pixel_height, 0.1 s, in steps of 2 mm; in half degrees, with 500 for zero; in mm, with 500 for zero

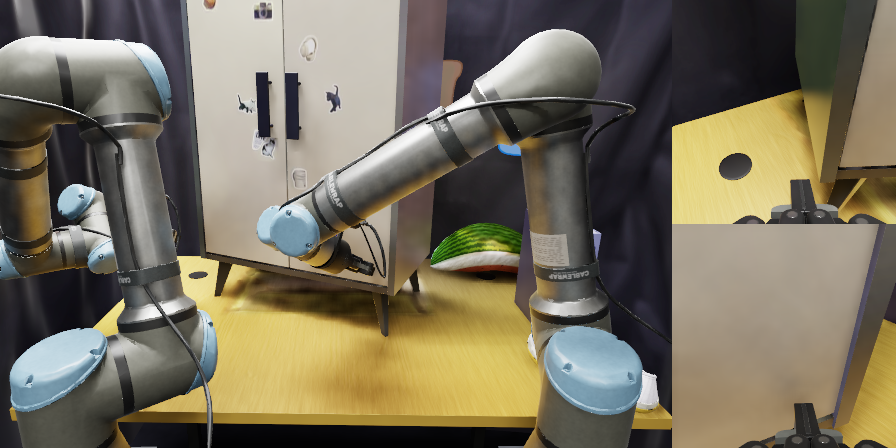R 78 404 1000, 63 50 60, 69 0 -72, 0. L -422 393 1188, 39 50 77, 89 0 -45, 1. Camera 582, 0 28 96, 100 -1 0

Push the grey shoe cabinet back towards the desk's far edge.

R374269090500498499501 L175239094500500500499
